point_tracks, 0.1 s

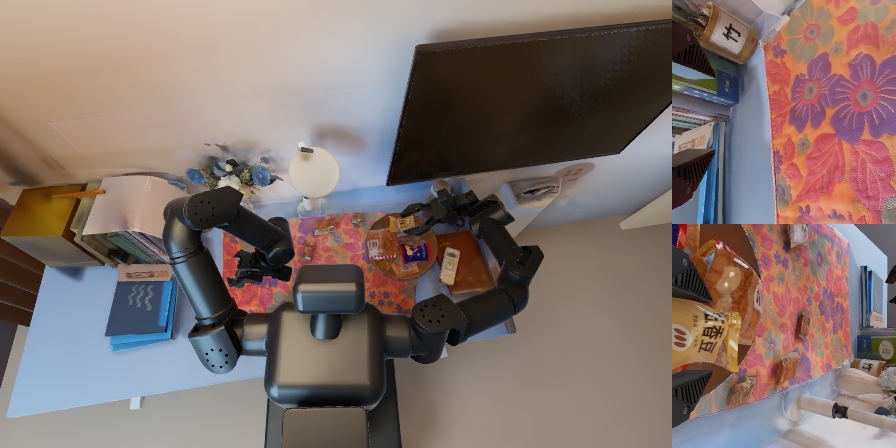R 257 0 1297, -80 33 50, -8 -89 46, 64. L -346 151 1175, -62 6 78, -22 94 -25, 67. Camera 1282, -1 -47 -88
0: (434.4, 212.8, 1.237)
1: (406.3, 234.0, 1.278)
2: (402.4, 214.2, 1.316)
10: (249.1, 269.7, 1.081)
11: (230.4, 281.0, 1.164)
12: (237.8, 255.9, 1.186)

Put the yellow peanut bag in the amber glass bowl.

0: (451.3, 218.9, 1.220)
1: (423.3, 240.6, 1.267)
2: (418.8, 221.4, 1.303)
10: (249.2, 269.8, 1.081)
11: (230.3, 281.2, 1.164)
12: (237.9, 255.8, 1.186)
